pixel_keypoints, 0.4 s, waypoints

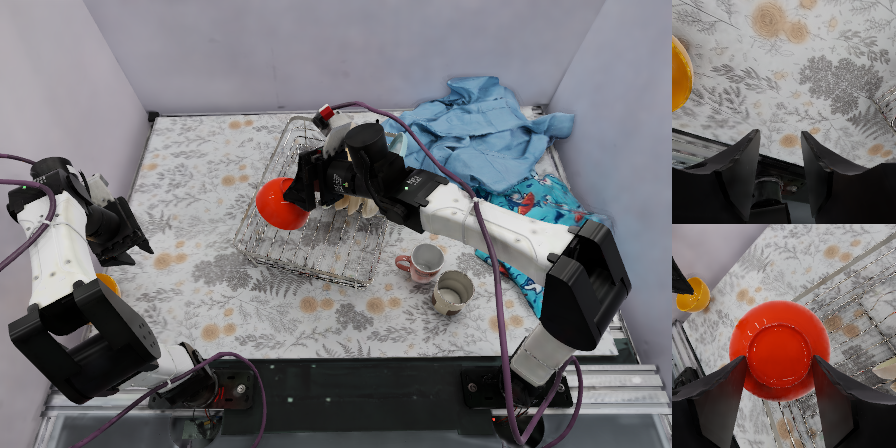R -70 -68 749, -81 -20 56, 59 -39 71, 55. L -386 56 786, 1 24 97, 83 -54 13, 36. Camera 849, -2 -51 -86

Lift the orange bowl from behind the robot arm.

R497439523445449565466427532 L253551549284563541258578528
